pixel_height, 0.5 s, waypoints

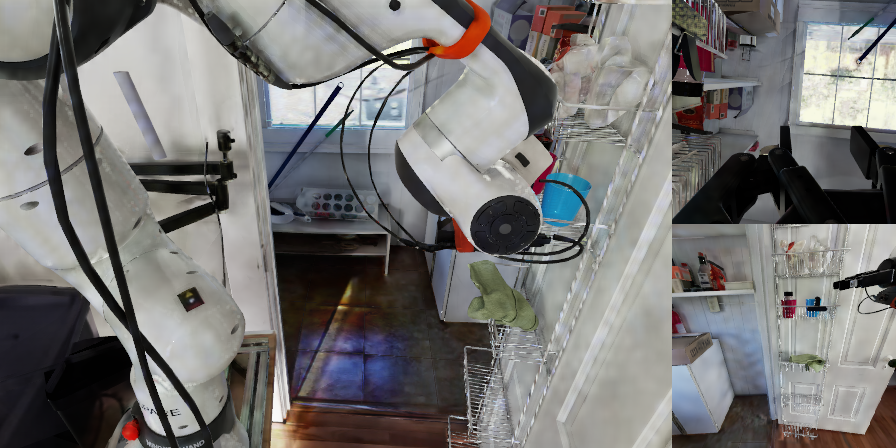R 237 299 684, 19 21 96, -98 9 17, 49. Camera 669, 0 54 84, 100 -1 0

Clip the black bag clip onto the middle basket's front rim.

R470159371500499500499
